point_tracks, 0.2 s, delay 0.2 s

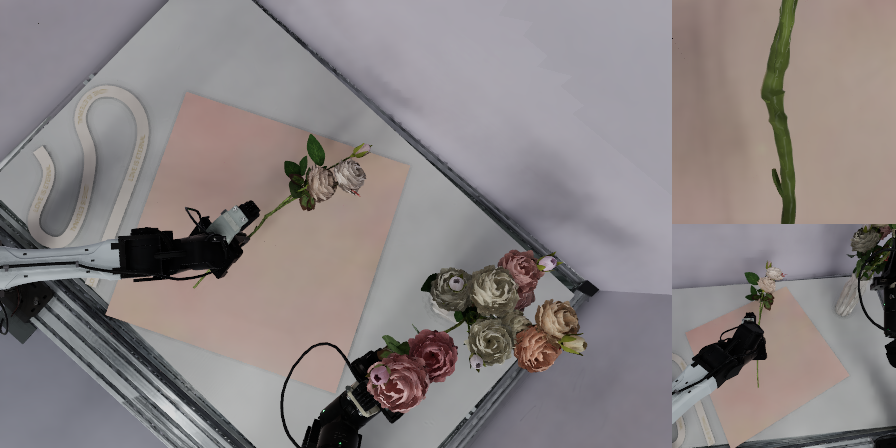R 119 180 868, 64 -65 -41, -61 -75 26, 8. L -181 30 1198, 53 -14 84, 61 76 -25, 6. Camera 1350, 0 -8 -100
0: (364.6, 399.4, 0.916)
1: (427.3, 361.1, 0.864)
2: (414.6, 345.0, 0.871)
10: (198.2, 250.8, 1.097)
11: (246.2, 244.6, 1.195)
12: (238.7, 234.5, 1.201)

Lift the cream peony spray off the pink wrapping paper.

0: (377.2, 384.5, 0.969)
1: (435.7, 344.4, 0.921)
2: (426.7, 333.7, 0.926)
10: (189.8, 253.8, 1.052)
11: (253.5, 254.4, 1.121)
12: (250.8, 244.3, 1.127)
